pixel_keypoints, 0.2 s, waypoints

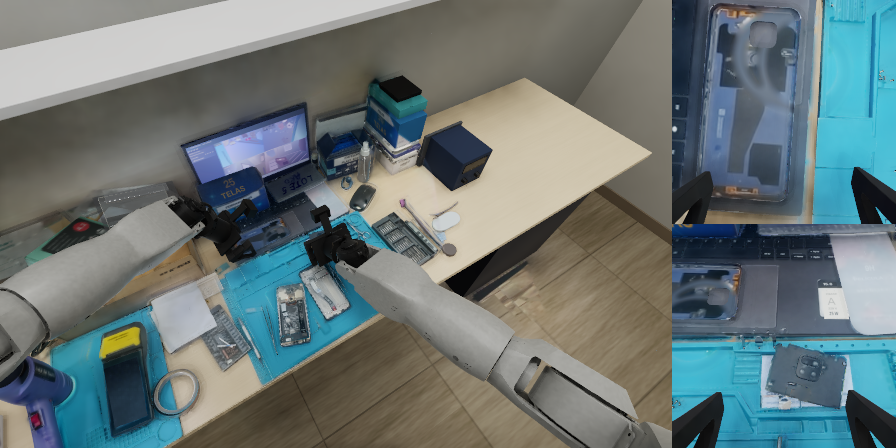R -41 41 900, -39 -16 91, 86 -41 30, 75. L -247 50 894, 37 33 87, 57 66 -49, 87. Base. Camera 816, 0 -59 -81

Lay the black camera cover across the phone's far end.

R501531509469524510503504508 L384492520423536514407493519 B500500500
